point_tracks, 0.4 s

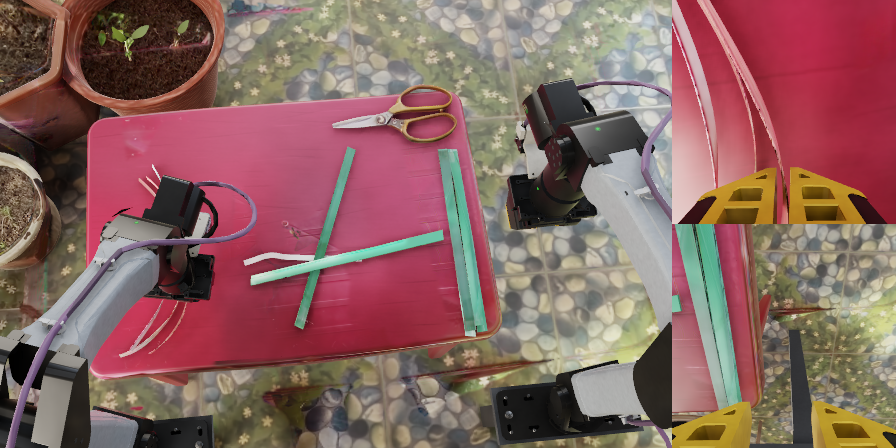R 274 -10 926, 0 31 95, 100 -9 3, 26. L -221 93 1001, 1 29 96, 99 10 -4, 2. Camera 1013, 0 -30 -95
0: (561.1, 185.5, 0.812)
1: (517.2, 218.2, 0.925)
2: (550.1, 215.1, 0.927)
10: (169.4, 267.5, 0.886)
11: (196.3, 286.5, 1.001)
12: (181.8, 285.0, 1.002)

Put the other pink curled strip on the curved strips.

0: (561.2, 185.5, 0.812)
1: (516.9, 218.3, 0.925)
2: (550.4, 215.1, 0.927)
10: (169.5, 268.4, 0.886)
11: (201.2, 287.9, 1.000)
12: (176.8, 285.3, 1.002)
